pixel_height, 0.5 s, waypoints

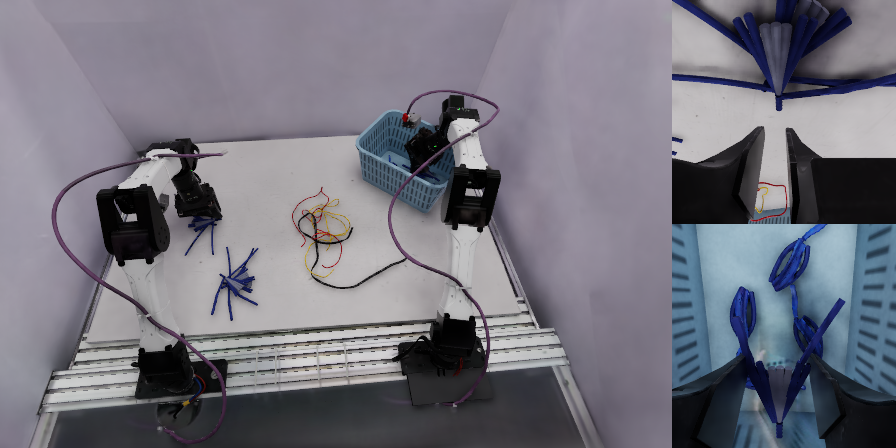R 243 784 760, -48 80 35, 62 2 79, 51. L -367 817 606, 0 100 -2, -29 2 96, 21. Camera 864, -1 82 57, 100 1 0

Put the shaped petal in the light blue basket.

R417165080501501500494 L216212048501500500501
